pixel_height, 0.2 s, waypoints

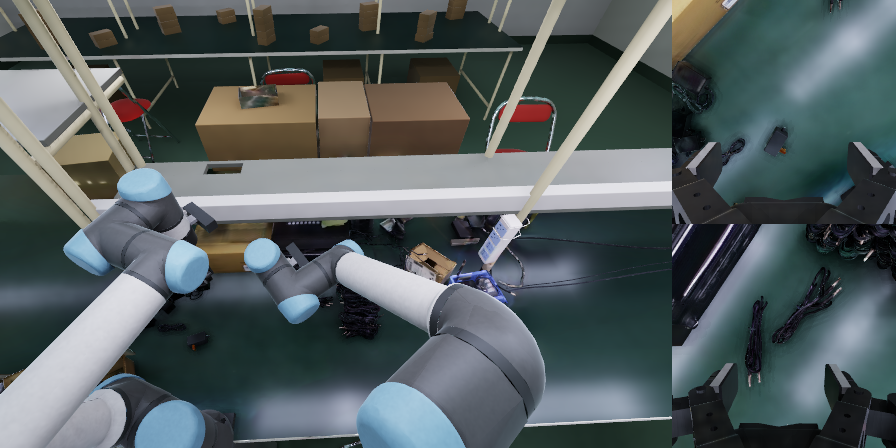R -133 807 453, 11 96 26, 61 14 -78, 60. L -355 650 418, 0 100 1, 78 1 -63, 85. Camera 967, 0 75 66, 100 0 0

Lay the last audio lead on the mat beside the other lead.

done
